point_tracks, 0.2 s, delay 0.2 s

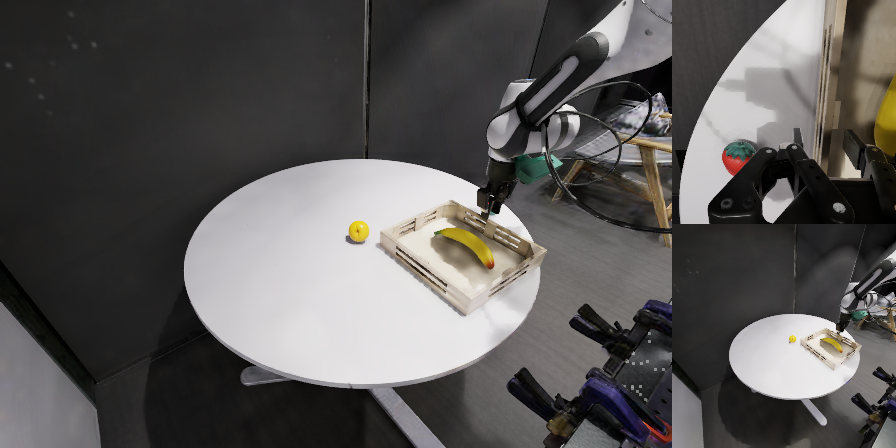R 432 -32 917, 3 82 58, -84 34 -43, 42. Camera 588, -4 -82 -57
0: (501.6, 173.7, 0.848)
1: (497.5, 209.1, 0.931)
2: (483.4, 216.2, 0.904)

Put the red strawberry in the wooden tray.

0: (507.1, 146.7, 0.857)
1: (507.2, 182.2, 0.948)
2: (484.0, 192.8, 0.903)
